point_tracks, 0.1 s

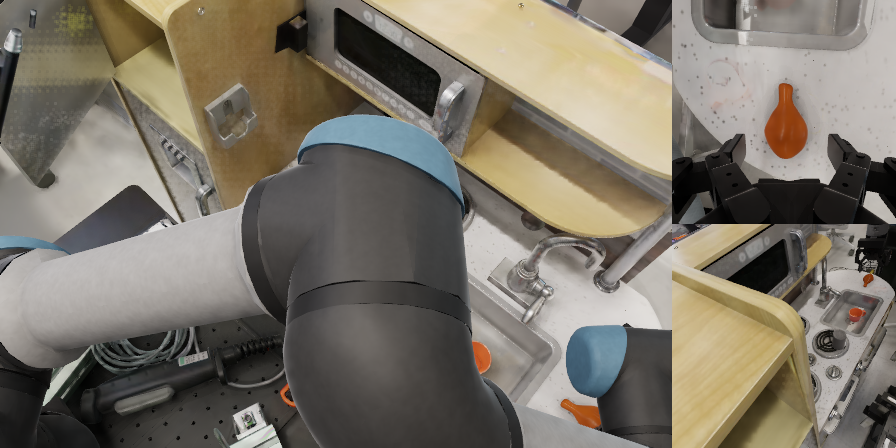R 398 281 836, -8 50 86, 64 -64 43, 72. Camera 921, 0 -50 -87
0: (652.2, 395.2, 0.733)
1: (593.1, 440.4, 0.816)
2: (620.1, 391.2, 0.856)

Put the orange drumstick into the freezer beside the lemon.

0: (641.6, 399.3, 0.754)
1: (584.9, 443.0, 0.837)
2: (611.6, 394.9, 0.877)
